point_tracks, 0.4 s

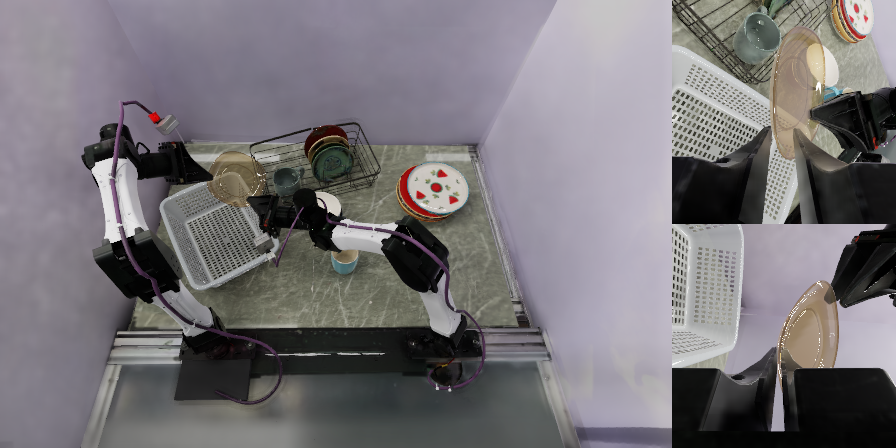R -229 -58 895, -98 -10 15, -8 -51 -86, 6. L -334 -126 852, 70 -22 68, 71 11 -70, 23. Camera 969, 1 -51 -86
0: (293.8, 206.5, 0.877)
1: (252.3, 205.2, 0.906)
2: (249.4, 199.8, 0.884)
10: (155.7, 181.0, 0.770)
11: (209.5, 174.9, 0.837)
12: (202.1, 174.8, 0.867)

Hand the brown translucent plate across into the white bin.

0: (273.4, 213.7, 0.899)
1: (236.3, 216.2, 0.941)
2: (233.5, 210.8, 0.927)
10: (157.5, 180.3, 0.763)
11: (211.6, 174.3, 0.830)
12: (203.9, 174.6, 0.860)
